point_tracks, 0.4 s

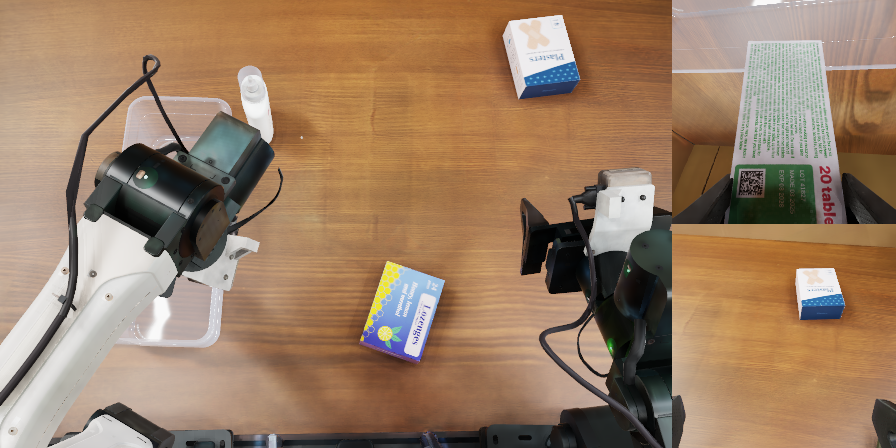R 253 -18 747, -8 -67 74, 100 -8 4, 96. L -215 12 707, -54 2 84, -22 96 -16, 50. Camera 904, 1 -31 -95
0: (616.3, 290.2, 0.659)
1: (520.2, 211.0, 0.745)
2: (627.0, 202.4, 0.749)
10: (161.3, 236.0, 0.606)
11: (112.6, 270.0, 0.702)
12: (131.4, 202.9, 0.713)

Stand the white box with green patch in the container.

0: (616.3, 290.2, 0.659)
1: (520.2, 211.2, 0.745)
2: (627.0, 202.6, 0.750)
10: (183.3, 241.1, 0.679)
11: (133.3, 280.3, 0.769)
12: (152.1, 222.8, 0.788)
